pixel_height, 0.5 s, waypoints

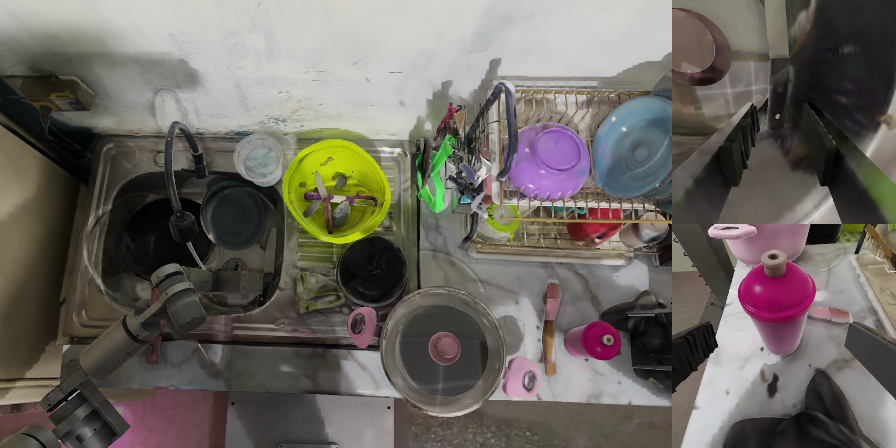R 607 1095 57, -81 59 3, 6 3 100, 96. L -206 1261 188, 37 93 7, 93 -36 -5, 31. Camera 1362, 0 96 26, 100 0 0

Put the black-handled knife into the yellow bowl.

R637339268500500500500 L262293032499501502499
